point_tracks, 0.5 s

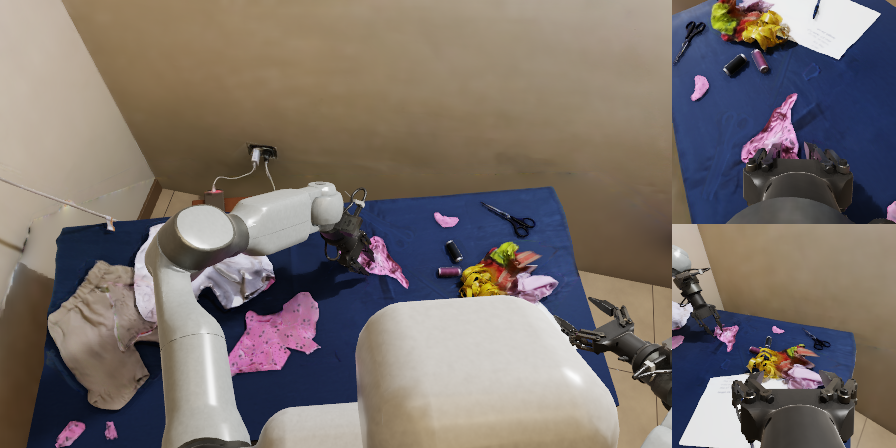R 489 174 1109, -37 -39 84, 90 -38 22, 89. L 83 106 1331, 44 50 75, -40 85 -33, 38. Camera 1264, -1 -44 -90
0: (621.0, 341.6, 1.008)
1: (551.8, 319.6, 1.097)
2: (594.3, 297.5, 1.121)
10: (349.0, 244.3, 1.241)
11: (365.0, 277.3, 1.322)
12: (373.9, 256.8, 1.341)

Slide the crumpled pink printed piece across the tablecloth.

10: (349.0, 245.6, 1.251)
11: (364.9, 278.2, 1.331)
12: (373.7, 257.9, 1.350)
